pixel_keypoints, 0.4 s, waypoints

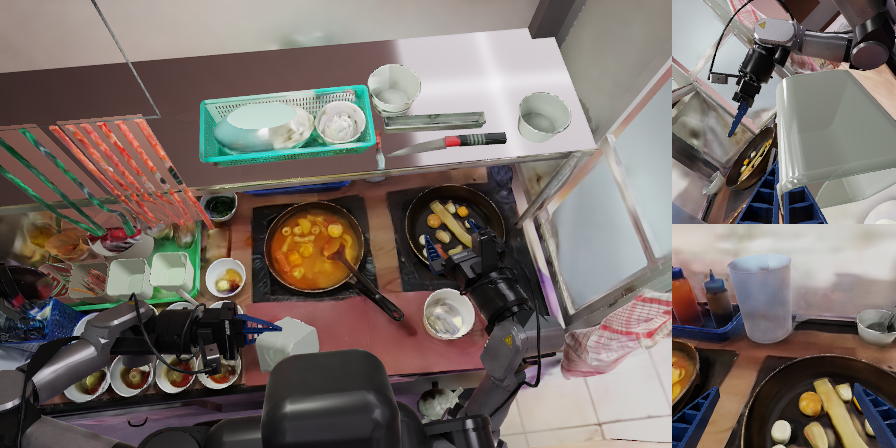R 247 18 1022, -35 -68 65, 93 -31 18, 101. L -119 211 930, 100 -1 -2, 1 94 33, 3. Camera 1089, -2 -41 -91

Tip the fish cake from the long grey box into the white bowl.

R642573500587526499638498501 L388649478448667492449656494
